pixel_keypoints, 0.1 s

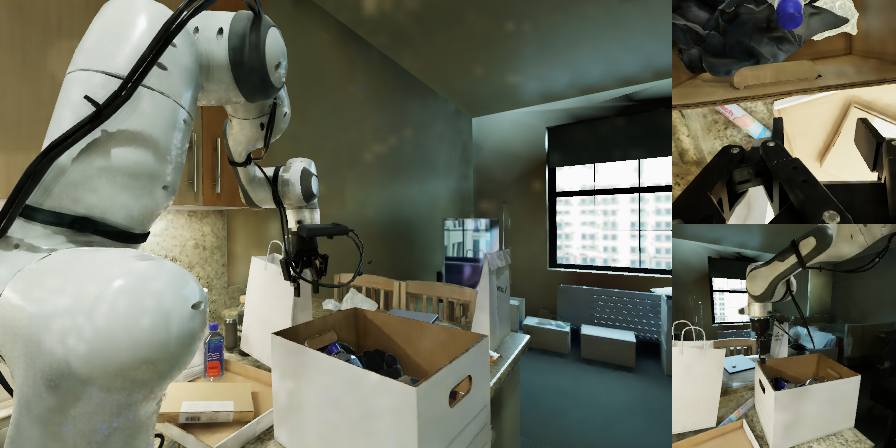R -77 179 888, 5 100 -2, -78 3 -63, 55. Camera 510, -1 -100 0

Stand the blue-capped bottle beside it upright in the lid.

R476539478492605475466613465
